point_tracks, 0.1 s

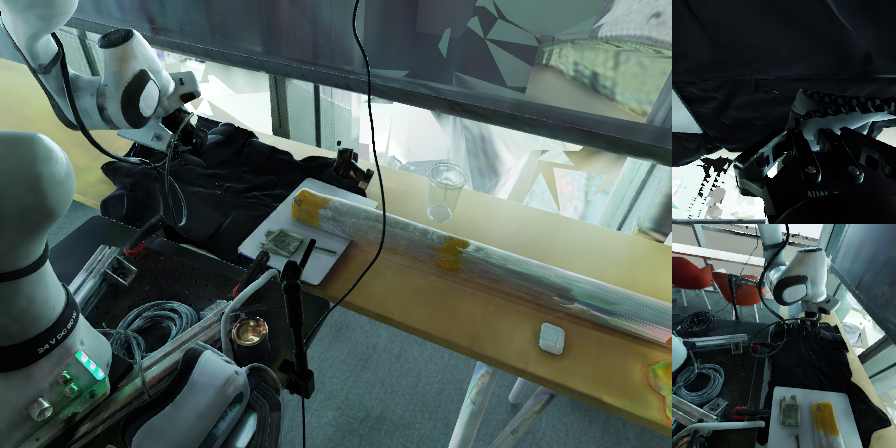R -337 -178 1154, 17 46 87, -90 -29 33, 22. Camera 745, 0 -74 -67
0: (173.4, 118.0, 1.049)
1: (203.7, 152.5, 1.147)
2: (189.8, 148.3, 1.161)

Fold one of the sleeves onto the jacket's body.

0: (174.9, 118.8, 1.059)
1: (200.8, 152.1, 1.160)
2: (194.2, 150.1, 1.167)
